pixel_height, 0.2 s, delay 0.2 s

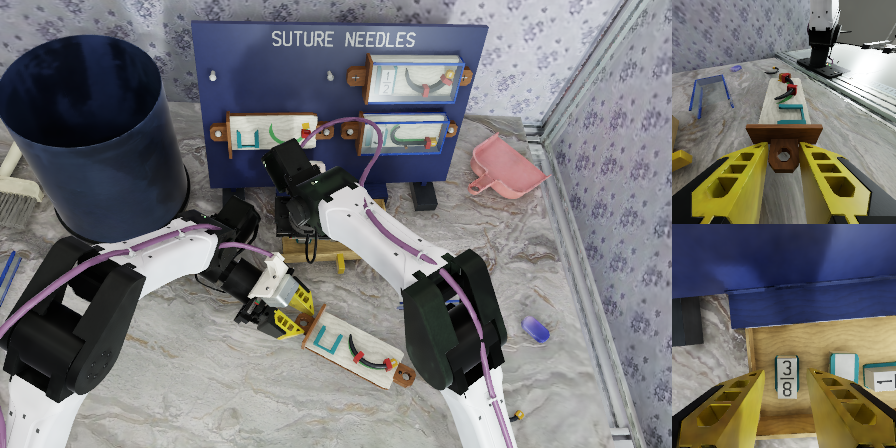R 29 802 477, -2 92 40, 100 1 4, 40. L 31 785 294, 85 32 -42, -44 -1 -90, 28. Camera 841, 9 85 51, 99 -11 0

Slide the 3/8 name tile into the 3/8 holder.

R305228033498500499501 L302320056500500500486
